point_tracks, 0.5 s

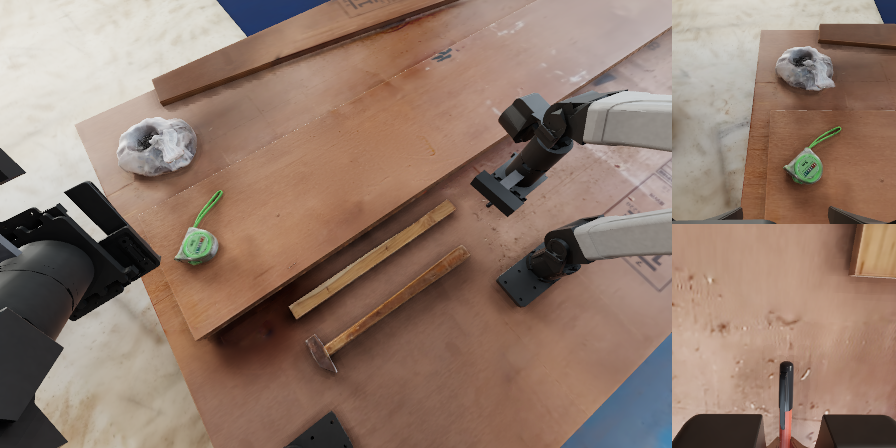R 400 -84 660, 3 41 91, -60 -72 34, 7. L -265 48 345, -43 -30 85, 81 -54 22, 74. Camera 584, 0 -38 -93
0: (544.2, 154.0, 0.550)
1: (515.9, 191.2, 0.655)
2: (506.4, 183.2, 0.664)
10: (82.5, 324.6, 0.243)
11: (151.4, 242.7, 0.355)
12: (74.3, 287.7, 0.334)

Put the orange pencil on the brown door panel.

0: (540.4, 154.2, 0.560)
1: (510.5, 188.3, 0.668)
2: (503.7, 182.4, 0.674)
10: (82.5, 324.5, 0.243)
11: (151.6, 242.9, 0.355)
12: (74.5, 287.8, 0.334)
